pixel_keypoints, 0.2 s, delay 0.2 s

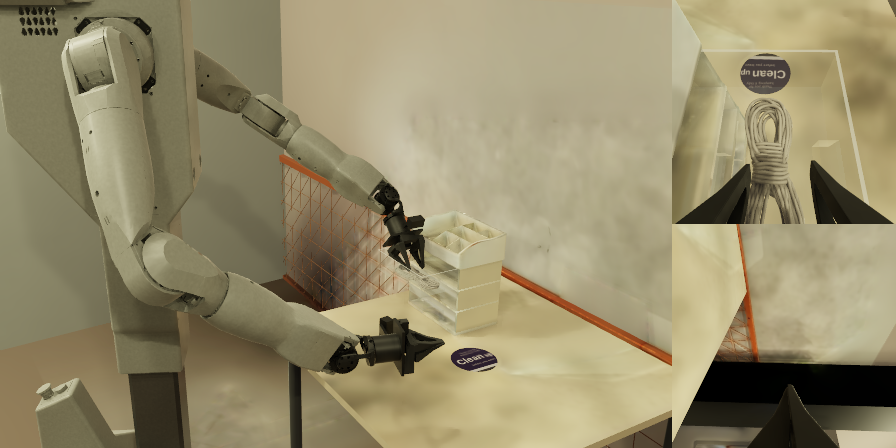R 215 249 1486, 98 -8 19, -1 -94 -33, 0. L 214 113 1914, 34 86 -39, -88 16 -44, 44. Base. Camera 943, 0 -94 -34

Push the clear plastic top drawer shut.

R542674527594670529595658529 L559487499564547498587540500 B500500500
